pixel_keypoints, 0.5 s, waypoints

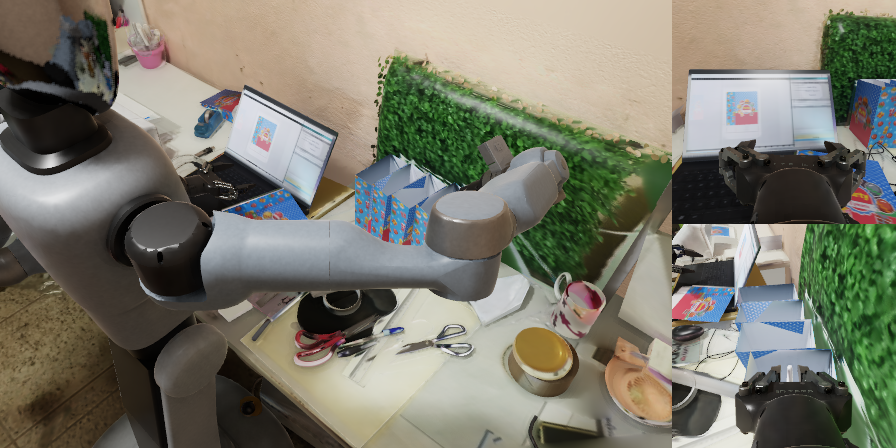R 243 -45 1139, -39 15 91, 81 -42 41, 25. L -236 -128 1272, 74 -26 63, 65 54 -54, 103. Camera 957, 0 -70 -72

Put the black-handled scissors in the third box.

R643456421603493427618473431
